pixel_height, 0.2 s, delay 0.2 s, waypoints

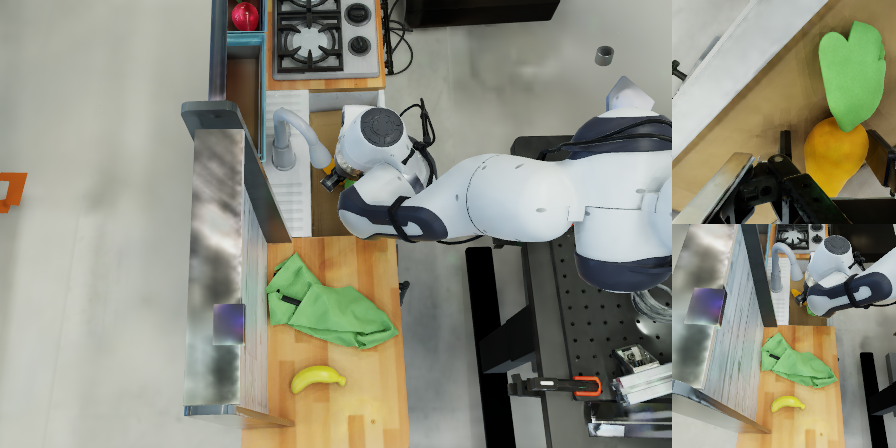R 12 1219 540, -18 96 20, -70 2 -72, 52. Camera 1148, 0 94 33, 100 0 0

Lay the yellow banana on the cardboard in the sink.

R352152009500500500501
